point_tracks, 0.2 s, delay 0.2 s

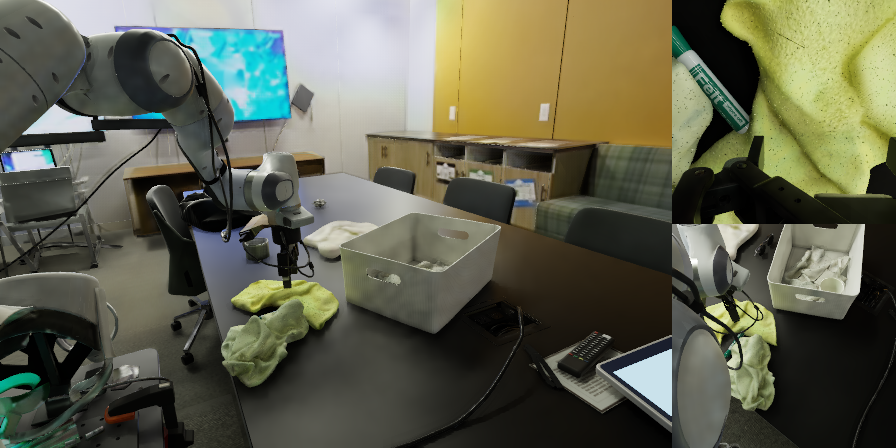R -123 155 1031, 4 96 29, 7 -29 95, 88. Camera 505, -5 -95 -29
0: (287.4, 239.3, 0.996)
1: (287.1, 289.9, 0.979)
2: (294.4, 272.7, 1.082)

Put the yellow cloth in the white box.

0: (289.1, 248.6, 1.005)
1: (288.8, 298.9, 0.989)
2: (295.8, 280.8, 1.092)
